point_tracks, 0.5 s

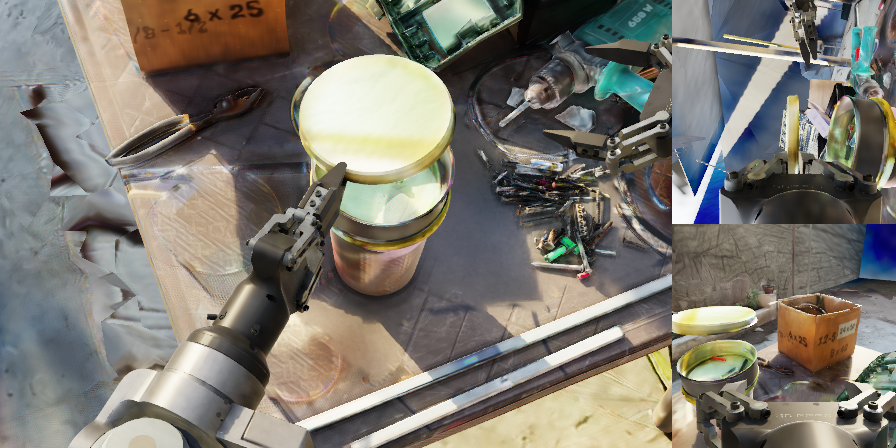R 208 -121 909, -83 -21 51, 46 -77 43, 103. L 3 -39 832, 46 -78 42, 10 52 85, 13. Camera 966, 0 -48 -88
0: (698.0, 111.6, 0.848)
1: (538.7, 140.5, 0.883)
2: (587.7, 44.1, 0.936)
10: (268.3, 293.8, 0.781)
11: (340.9, 188.5, 0.846)
12: (337.1, 166.3, 0.818)

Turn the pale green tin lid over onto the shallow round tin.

0: (698.1, 110.7, 0.847)
1: (538.6, 139.9, 0.882)
2: (587.8, 43.0, 0.935)
10: (281.3, 313.5, 0.807)
11: (348.4, 205.4, 0.867)
12: (348.4, 193.6, 0.850)
